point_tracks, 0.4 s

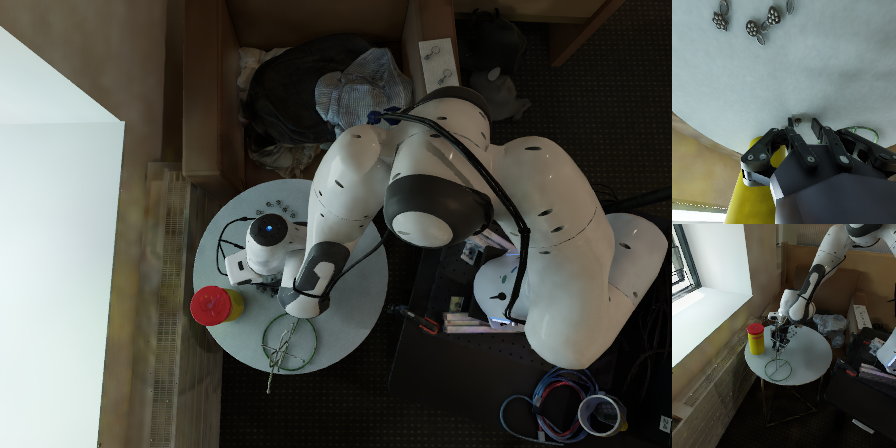R -178 166 1066, -16 46 88, 88 47 -8, 39. Camera 1011, 0 -15 -99
0: (267.4, 272.3, 0.961)
1: (256.7, 283.4, 1.069)
2: (276.6, 294.5, 1.064)

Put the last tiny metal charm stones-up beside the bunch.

0: (265.2, 272.9, 0.960)
1: (255.4, 284.5, 1.067)
2: (273.4, 294.5, 1.062)
